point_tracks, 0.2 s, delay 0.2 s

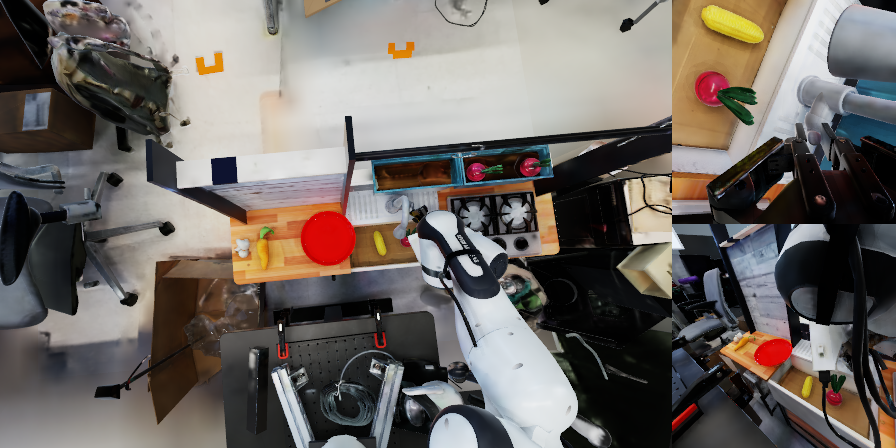R 250 -25 958, -29 -35 89, -47 -76 -45, 22. Camera 1143, 0 -9 -100
0: (437.6, 230.4, 0.851)
1: (417.6, 221.3, 0.968)
2: (413.0, 211.0, 0.949)

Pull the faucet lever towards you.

0: (437.5, 229.6, 0.850)
1: (417.9, 219.7, 0.966)
2: (413.3, 209.5, 0.947)
